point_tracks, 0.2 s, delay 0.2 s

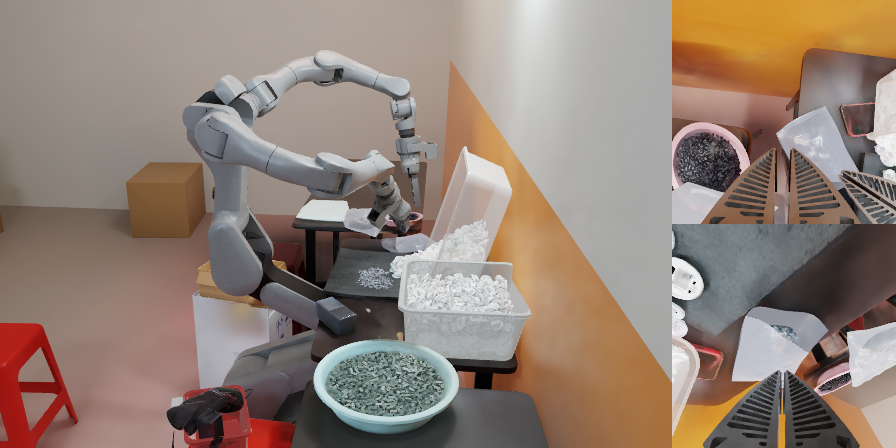R 234 16 2149, 33 50 80, -69 -46 56, 3. L 290 -79 2238, 17 95 26, -2 27 -96, 17. Camera 819, 0 -94 -34
0: (395.3, 210.8, 2.053)
1: (406.8, 230.3, 2.143)
2: (401.7, 227.2, 2.156)
10: (412.5, 169.3, 2.206)
11: (417.5, 203.2, 2.220)
12: (416.4, 200.7, 2.256)

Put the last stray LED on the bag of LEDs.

0: (394.9, 211.4, 2.053)
1: (406.0, 230.7, 2.144)
2: (401.6, 228.1, 2.155)
10: (412.4, 169.3, 2.206)
11: (417.5, 203.2, 2.220)
12: (416.4, 200.7, 2.256)
